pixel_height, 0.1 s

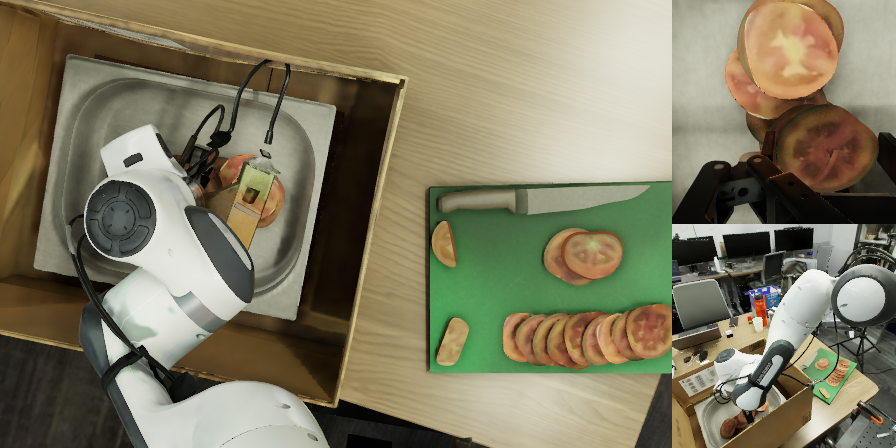R -245 1193 -118, 1 100 -5, -34 -4 -94, 71. Camera 1256, -6 99 -12, 100 6 0

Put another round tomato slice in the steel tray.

R196188050504499499501
